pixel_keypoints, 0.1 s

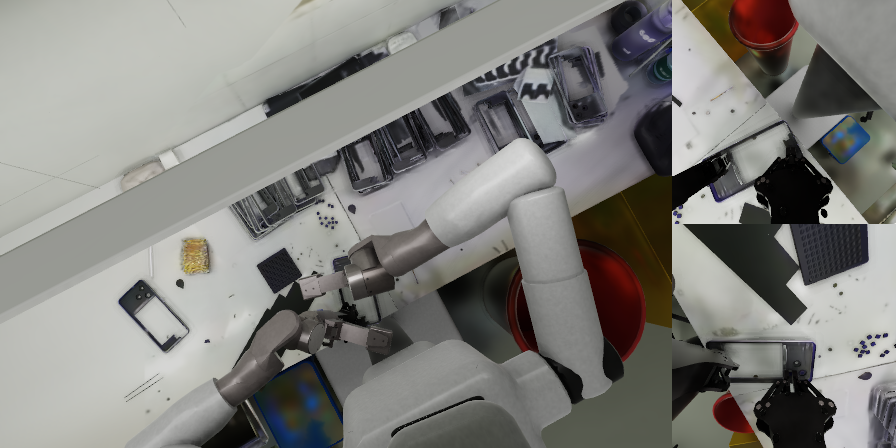R 61 108 1112, 0 5 100, -23 -97 5, 5. L 49 232 1106, 45 14 88, -21 98 -5, 0. Camera 1131, 0 -5 -100

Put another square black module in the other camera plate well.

R528571500527573500524561500
